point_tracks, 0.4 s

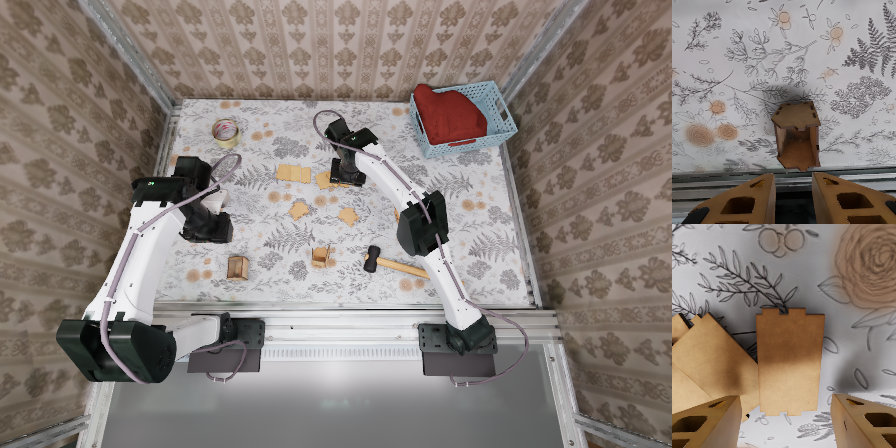R 29 -133 923, -9 21 97, 99 14 6, 43. L -283 32 720, 0 34 94, 100 1 0, 19. Camera 850, 1 -33 -94
0: (350.5, 166.3, 0.807)
1: (335.3, 180.3, 0.921)
2: (355.1, 183.2, 0.925)
10: (198.9, 219.9, 0.607)
11: (228.3, 237.2, 0.719)
12: (212.5, 237.1, 0.720)

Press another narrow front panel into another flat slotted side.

0: (351.0, 168.3, 0.821)
1: (336.1, 181.5, 0.936)
2: (355.7, 184.7, 0.939)
10: (198.9, 219.9, 0.606)
11: (228.3, 237.2, 0.719)
12: (212.4, 237.0, 0.719)
